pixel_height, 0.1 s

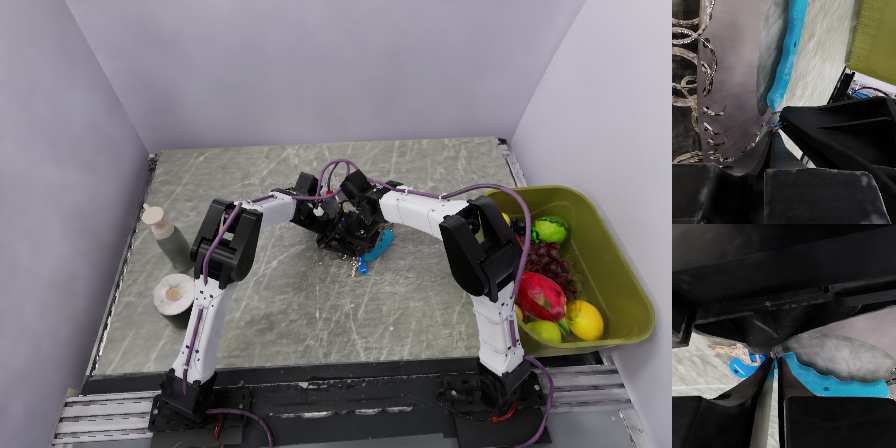R 48 846 498, -33 94 11, 37 2 93, 4. L 27 853 503, 85 50 -15, 49 -87 -13, 2. Camera 881, -1 82 57, 100 2 0

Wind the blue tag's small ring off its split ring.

R361250037505500511497 L351250028501500500498
